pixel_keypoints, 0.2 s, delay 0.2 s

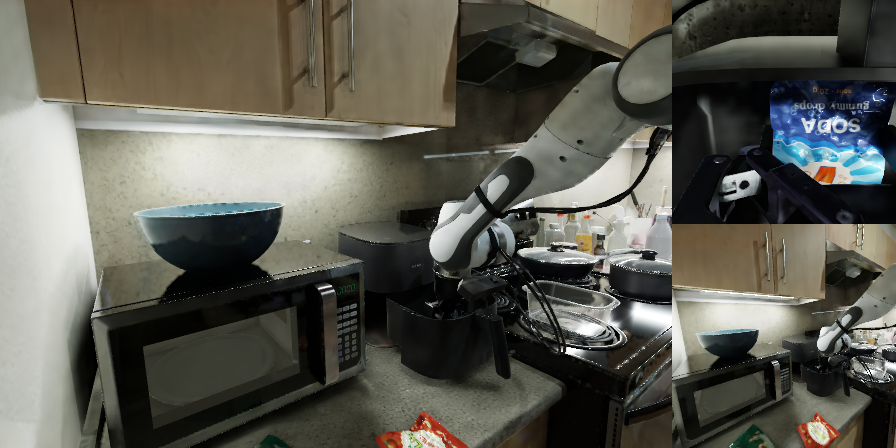R 274 283 833, -4 98 22, -84 9 -54, 78. Camera 468, -3 -99 -15

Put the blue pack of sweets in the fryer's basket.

R610604507616660506593675513
